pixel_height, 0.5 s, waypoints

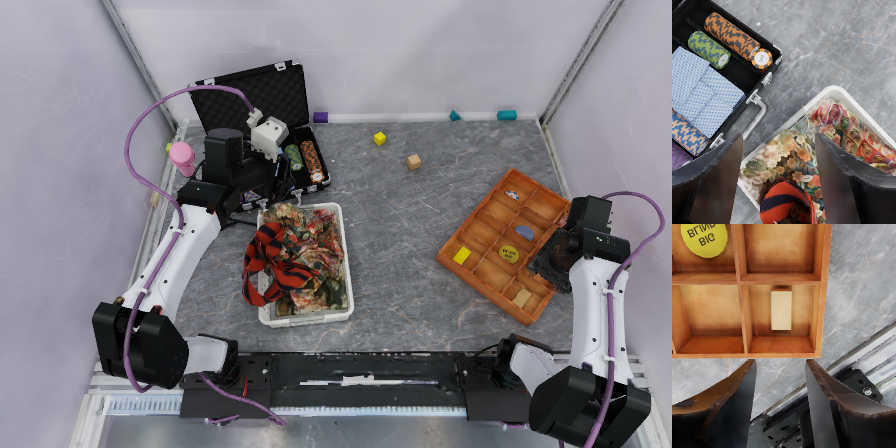R 423 816 325, 27 92 29, 74 0 -67, 36. L -136 712 525, 49 52 70, 82 0 -57, 53. Camera 960, -2 87 49, 100 2 0

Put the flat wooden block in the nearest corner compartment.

done
